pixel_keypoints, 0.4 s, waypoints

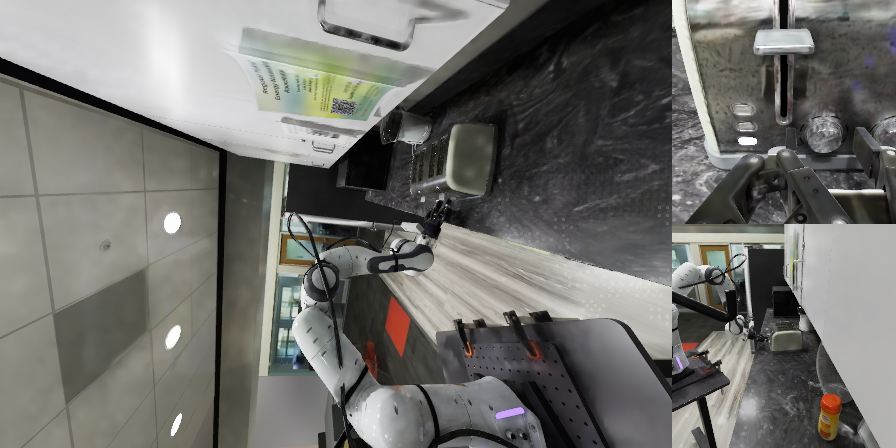R 468 -95 845, 44 -90 3, 14 3 -99, 49. Camera 631, -98 -10 -15

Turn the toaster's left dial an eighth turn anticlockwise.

R596504500605467475609467527
